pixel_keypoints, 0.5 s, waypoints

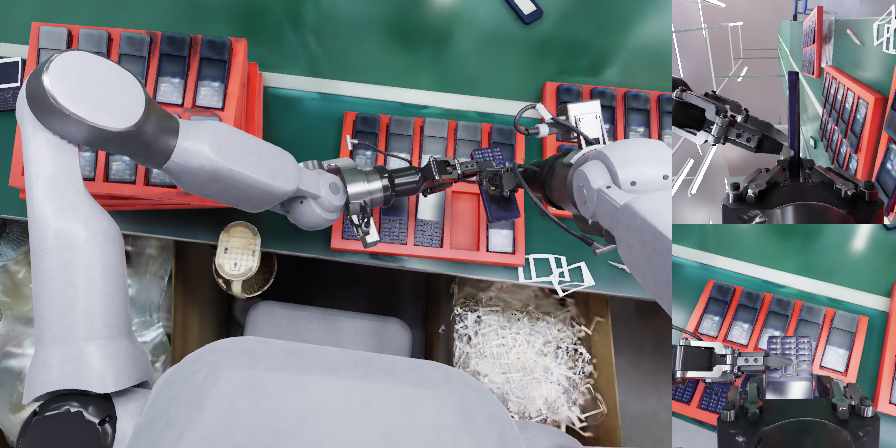R 260 -80 772, -14 -13 98, 97 -19 12, 53. L 251 -96 789, 97 -19 12, -7 26 96, 11. Camera 942, 0 -25 -97

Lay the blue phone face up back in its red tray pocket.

R698433501647432504666426498 L583433500645421512657404487
